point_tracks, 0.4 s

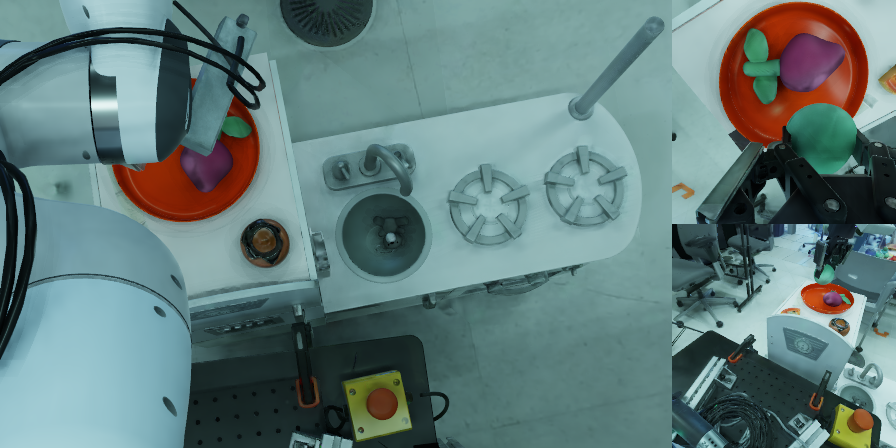R -212 -104 915, -12 29 95, -27 91 -31, 56. Camera 967, 0 -18 -98
0: (137.6, 85.0, 0.801)
1: (161.3, 103.9, 0.927)
2: (138.5, 162.3, 0.903)

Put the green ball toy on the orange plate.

0: (136.8, 76.7, 0.804)
1: (154.6, 109.0, 0.924)
2: (145.0, 136.6, 0.914)
